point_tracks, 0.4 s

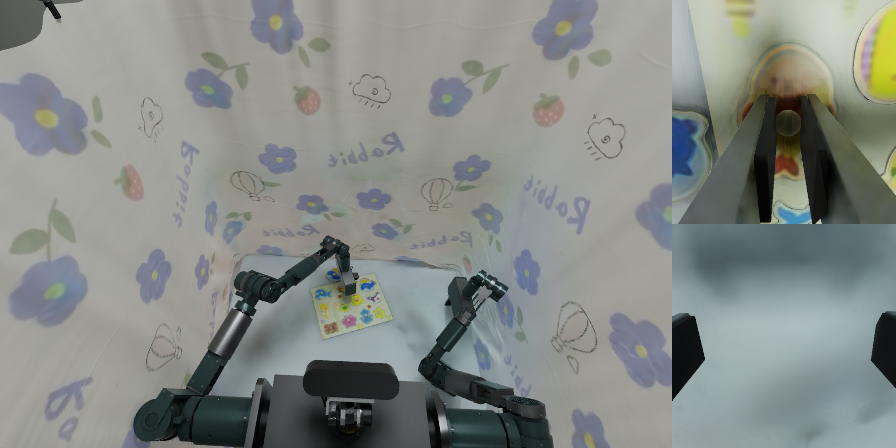R 448 351 1216, -6 64 76, -4 76 -65, 80. L 44 269 1341, 5 61 79, 26 75 -61, 11. Camera 1251, 0 -62 -79
0: (461.8, 299.8, 1.125)
1: (448.2, 302.1, 1.249)
2: (453.1, 326.4, 1.184)
10: (345.5, 272.8, 1.247)
11: (347.3, 289.6, 1.332)
12: (345.3, 283.4, 1.350)

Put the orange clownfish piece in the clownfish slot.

0: (461.6, 299.4, 1.124)
1: (448.0, 301.7, 1.248)
2: (452.9, 326.0, 1.183)
10: (345.2, 272.7, 1.248)
11: (347.9, 291.8, 1.326)
12: (344.4, 280.9, 1.359)
